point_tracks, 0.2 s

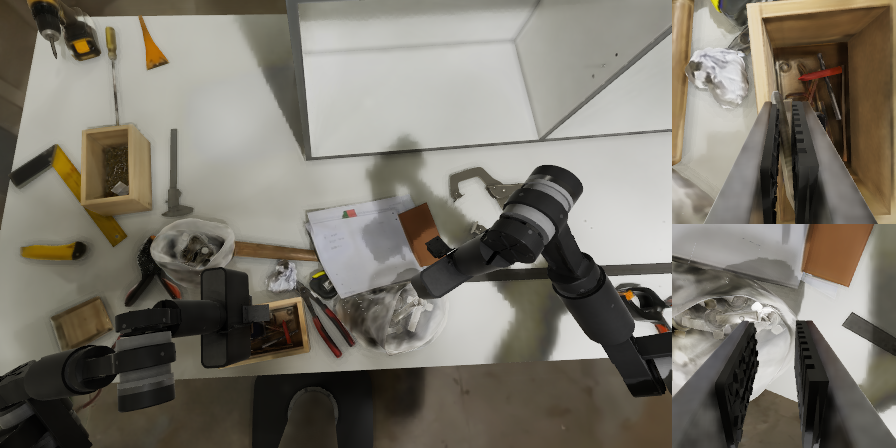R 189 89 682, -2 25 97, 85 -50 15, 17. L -148 168 696, 26 20 94, 9 97 -23, 6. Camera 870, 3 -25 -97
0: (462.5, 263.1, 0.565)
1: (431.1, 278.2, 0.679)
2: (447.7, 267.6, 0.684)
10: (221.1, 316.1, 0.583)
11: (257.0, 321.5, 0.693)
12: (256.4, 307.1, 0.699)

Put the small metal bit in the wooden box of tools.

0: (462.5, 263.2, 0.566)
1: (431.5, 278.0, 0.679)
2: (447.4, 267.8, 0.685)
10: (242.3, 328.2, 0.603)
11: (272.7, 331.6, 0.713)
12: (272.8, 320.8, 0.718)
